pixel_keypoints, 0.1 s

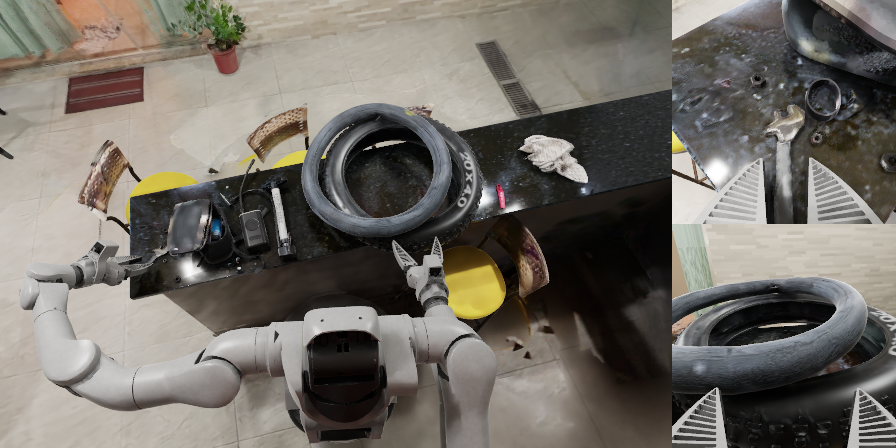R 243 57 1188, -7 -64 77, 100 -7 3, 119. L -639 129 1279, 29 -4 96, 86 45 -24, 39. Camera 1231, -1 -46 -89

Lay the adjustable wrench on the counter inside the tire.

R588570500557530500599525500 L280565502314561503304551501
